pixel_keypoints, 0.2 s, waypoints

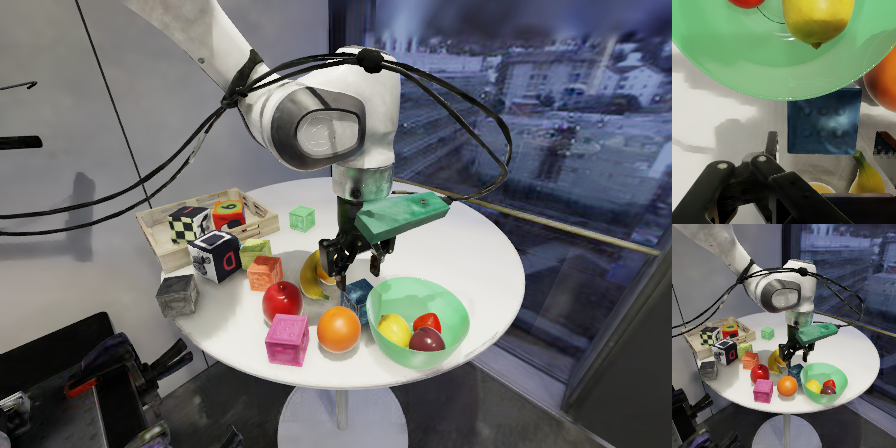R 40 98 494, 1 88 48, -86 26 -45, 70. Camera 399, -1 -88 -48

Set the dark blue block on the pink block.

R525525547540594538503619546
